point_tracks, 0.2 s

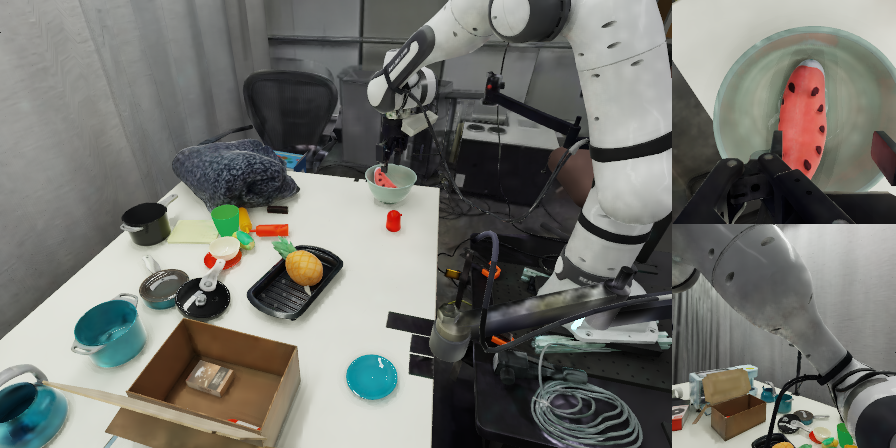R 173 -181 1215, 1 81 58, -66 44 -61, 67. Camera 686, 0 -81 -58
0: (393.6, 130.5, 1.145)
1: (398.4, 162.0, 1.241)
2: (382.7, 171.7, 1.189)

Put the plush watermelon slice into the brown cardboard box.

0: (391.9, 128.8, 1.160)
1: (396.4, 160.3, 1.256)
2: (380.8, 169.5, 1.203)
